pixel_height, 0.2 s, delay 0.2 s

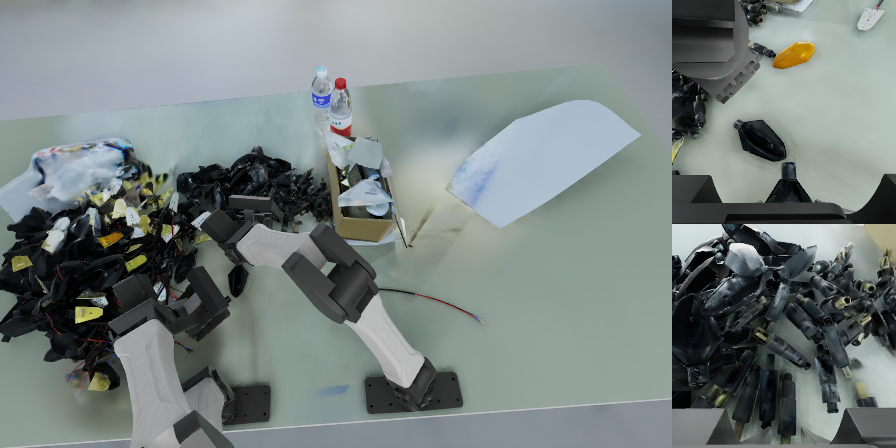R -201 829 472, 9 65 75, 99 -1 -11, 26. L -287 776 269, 41 71 57, 59 27 -76, 46. Camera 844, -1 85 53, 100 2 0

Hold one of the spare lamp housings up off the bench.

R267238015499500499496 L212309068500500500486
